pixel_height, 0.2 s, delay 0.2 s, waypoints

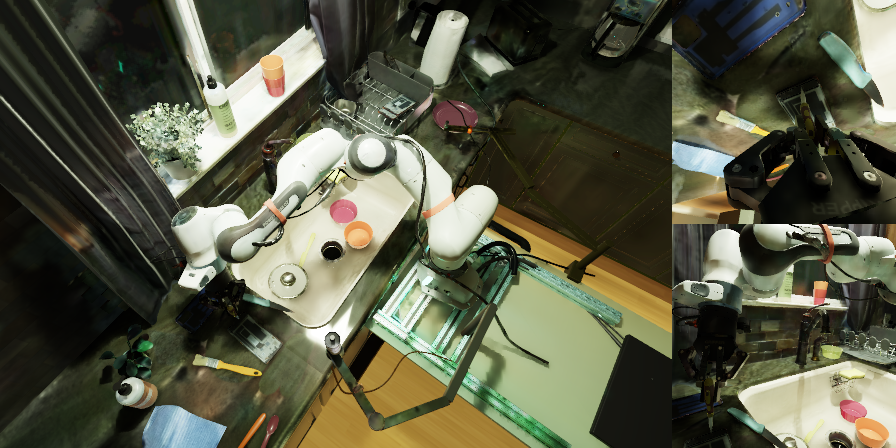R -304 1088 370, 16 92 -36, 92 -1 39, 19. Camera 1182, 0 85 52, 100 0 0

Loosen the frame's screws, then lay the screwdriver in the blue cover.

R231308105499501500481
